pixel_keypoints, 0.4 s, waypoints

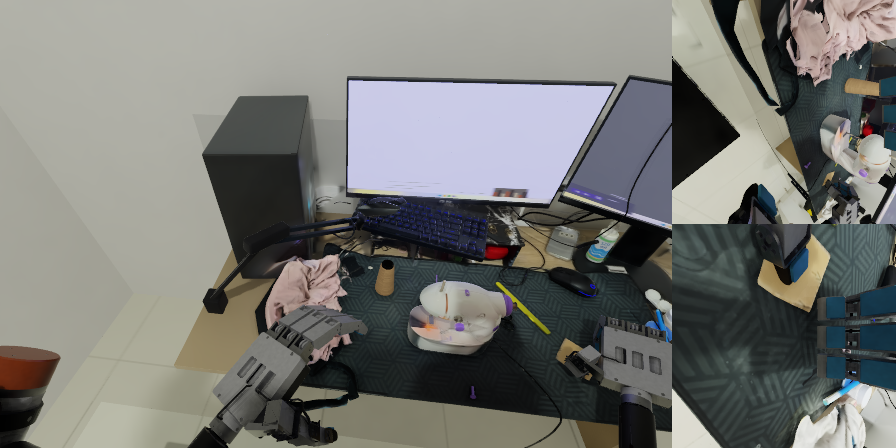R 589 308 735, 25 64 73, -85 50 -15, 30, tips -103 -67 135, -97 -109 134, -71 -124 130, -46 -140 127. L -14 297 552, 44 67 60, 10 -70 71, 145, tips -105 36 147, -158 206 126, -127 222 126, -95 235 127. Base. Camera 744, -1 -75 -66

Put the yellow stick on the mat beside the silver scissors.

R778675490767695492748715491t500500500i500501500m500501500r500501500 L456715500497689497485839504t500500500r500500500 B500500500
